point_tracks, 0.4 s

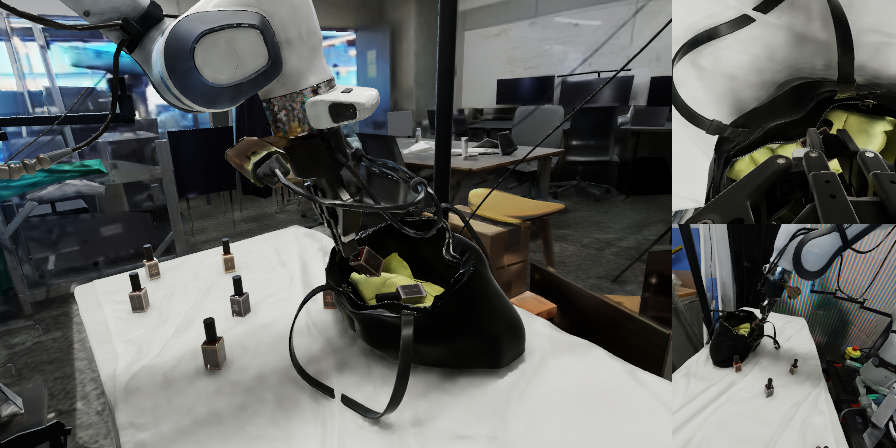R 13 28 556, 27 87 42, -42 -29 86, 17. Camera 397, -4 -95 -32
0: (320.2, 163.9, 0.506)
1: (351.0, 248.4, 0.540)
2: (339.4, 239.6, 0.572)

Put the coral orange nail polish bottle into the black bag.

0: (364.4, 187.8, 0.534)
1: (396.9, 260.1, 0.577)
2: (389.7, 255.3, 0.594)
